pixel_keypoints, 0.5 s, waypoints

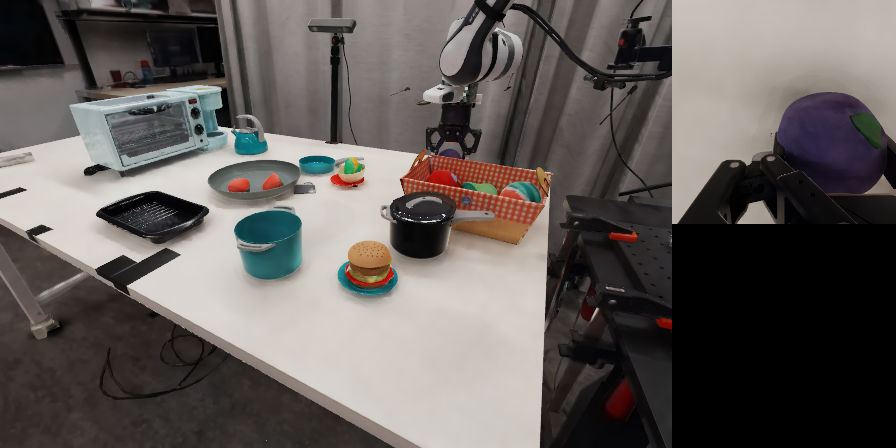R 315 -168 916, 4 87 49, 93 15 -34, 67. Camera 354, -2 -87 -49

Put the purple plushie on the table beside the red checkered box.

R616348507601412499618415514
